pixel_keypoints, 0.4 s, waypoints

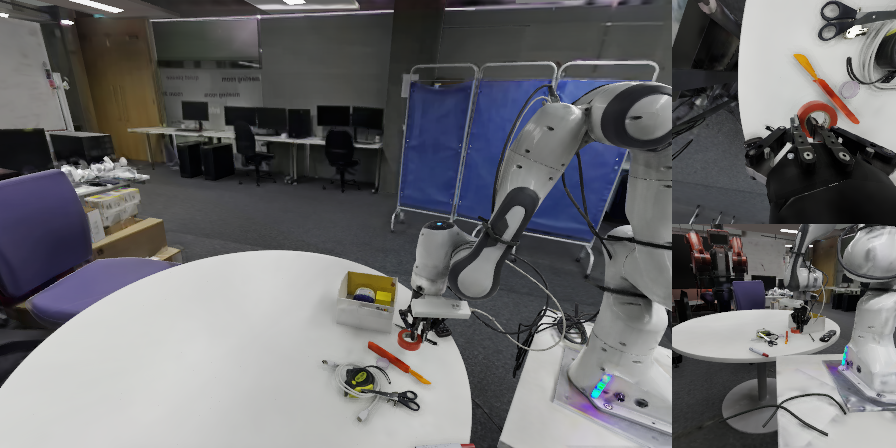R 229 317 902, -5 93 37, -100 -4 -3, 18. Camera 681, 4 -93 -37

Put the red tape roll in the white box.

R594606485591661486584660486
